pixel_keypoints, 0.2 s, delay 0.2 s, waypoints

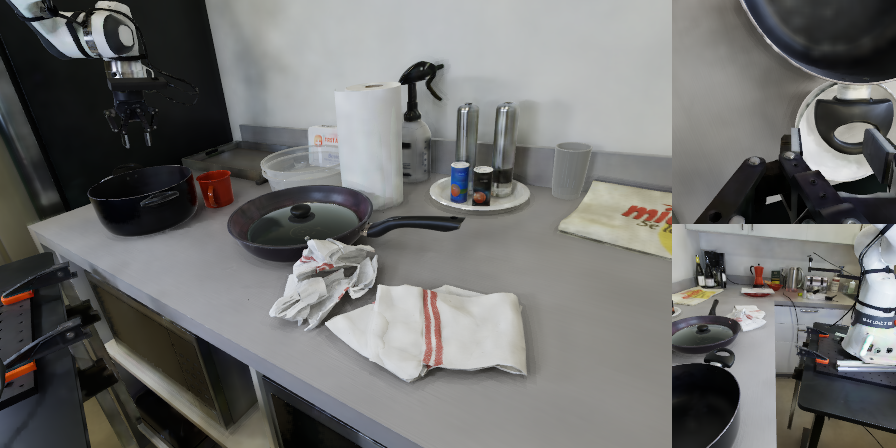R -554 -225 1101, 1 93 36, -78 23 -58, 50. Camera 398, -9 -89 -44

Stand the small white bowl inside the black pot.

R295317531318379533289384526
